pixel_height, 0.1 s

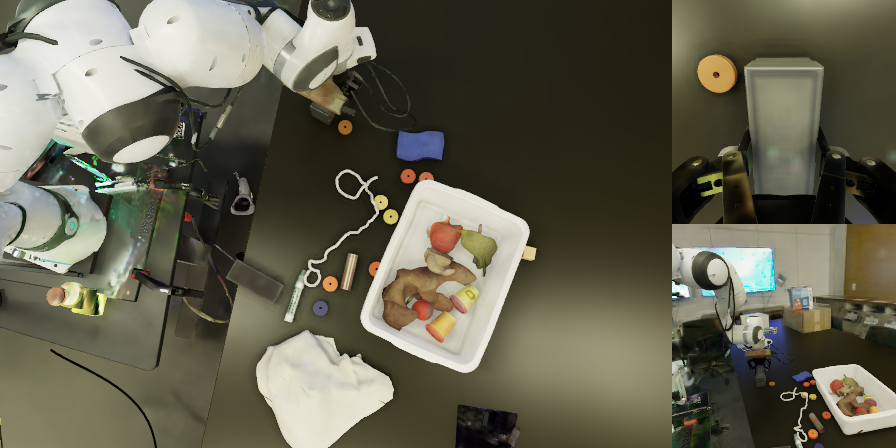R -9 1085 494, 0 100 0, -87 0 50, 51. Camera 1139, 0 99 16, 100 0 0

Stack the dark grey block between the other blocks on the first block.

R332092053500500500466
